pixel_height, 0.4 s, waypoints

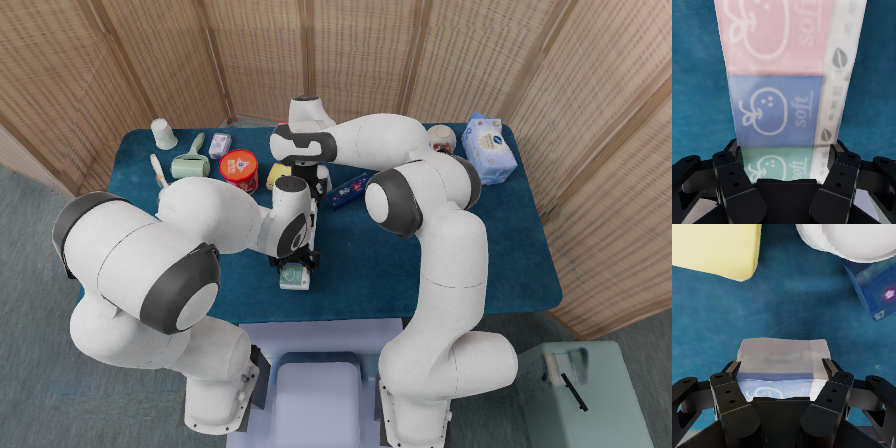R -83 1065 641, -5 90 -42, 100 3 -7, 66. L -97 1061 423, -3 97 -24, 100 2 -7, 65. Camera 1141, 1 88 48, 100 -1 0

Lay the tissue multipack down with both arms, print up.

R309215029500494497484 L303279033498494498485
